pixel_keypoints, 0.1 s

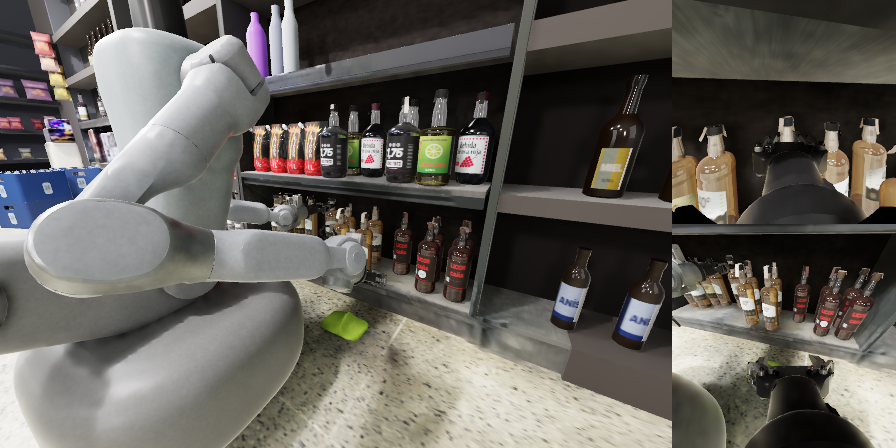R 89 174 771, 27 35 90, 95 6 -31, 97. L -15 -98 1270, 70 -22 68, 71 20 -67, 29. Camera 517, 0 -96 -29

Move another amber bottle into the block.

L479477501498471509496470493
